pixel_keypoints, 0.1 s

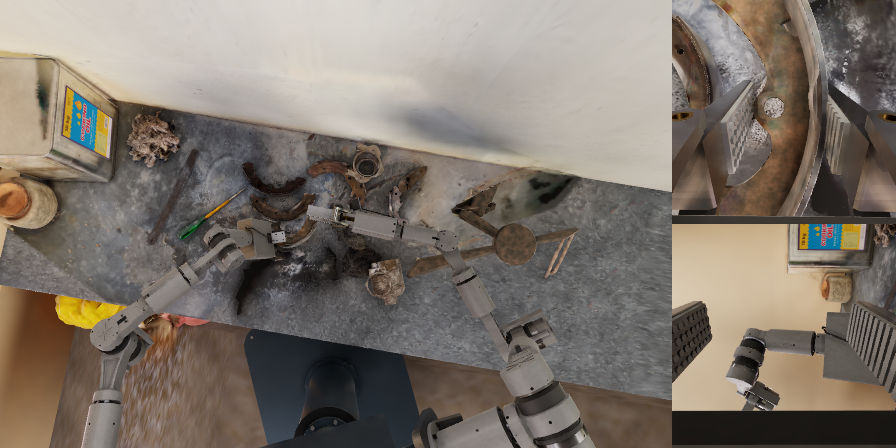R -61 -26 1146, -98 -20 2, 0 10 100, 78. L -141 50 1391, 39 7 92, 16 98 -14, 35. Camera 1488, -1 -10 -99

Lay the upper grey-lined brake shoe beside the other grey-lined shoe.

R525499500473479497475487503 L428526520449534519450523516
